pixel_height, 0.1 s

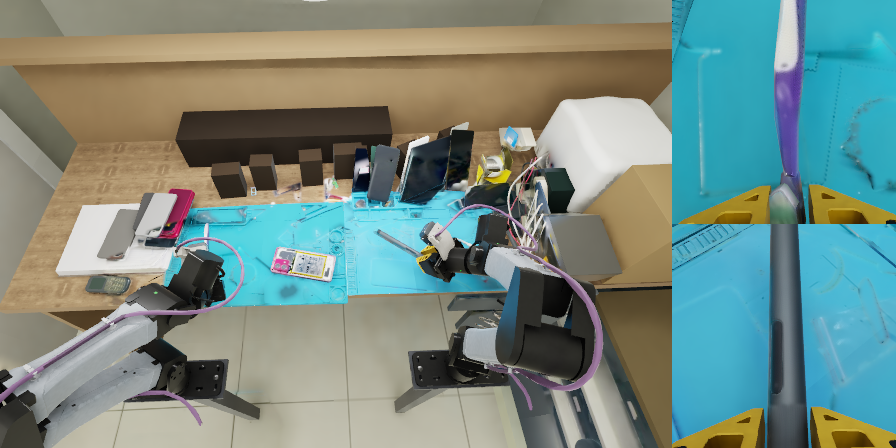R 214 792 405, -62 66 42, 57 1 82, 15. L -307 786 341, -14 78 61, 98 1 21, 11. Camera 850, 0 84 54, 100 0 0

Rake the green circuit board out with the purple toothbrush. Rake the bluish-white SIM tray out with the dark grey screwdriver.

R421257063504497505485 L208280064500500500489
